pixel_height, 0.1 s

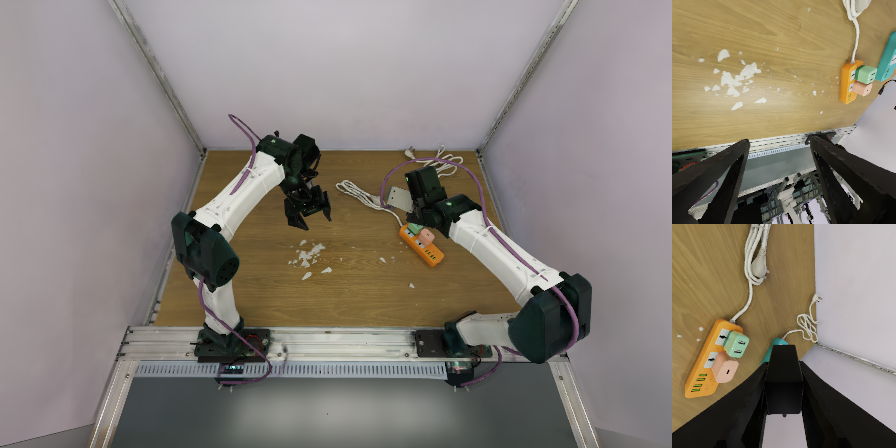R 238 654 466, 15 72 68, 21 -69 69, 26. L -53 648 394, 36 92 -17, 92 -31 24, 61. Camera 849, 0 86 51, 100 0 0

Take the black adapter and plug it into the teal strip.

R426196191485516518483 L314221203502501501501
